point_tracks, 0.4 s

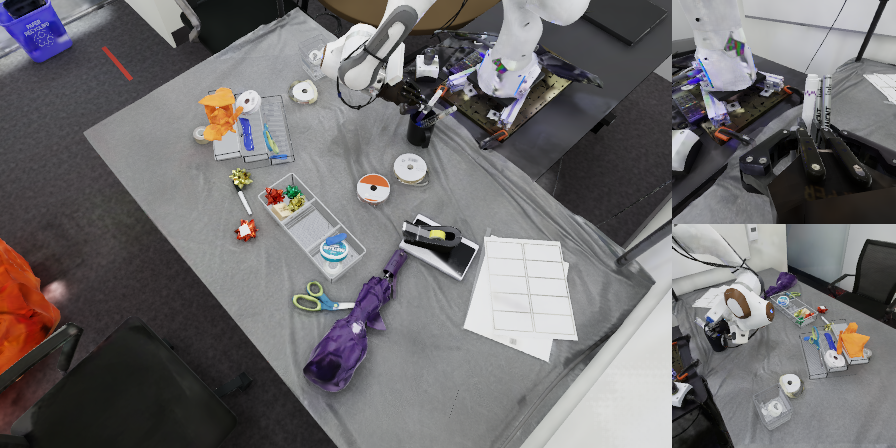R 273 -356 1293, 90 30 32, -13 89 -44, 14. Camera 1129, 0 -45 -89
0: (392.7, 89.8, 1.255)
1: (427.2, 101.3, 1.301)
2: (426.7, 109.9, 1.286)

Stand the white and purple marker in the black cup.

0: (392.8, 89.9, 1.255)
1: (427.3, 100.1, 1.303)
2: (426.7, 111.5, 1.283)
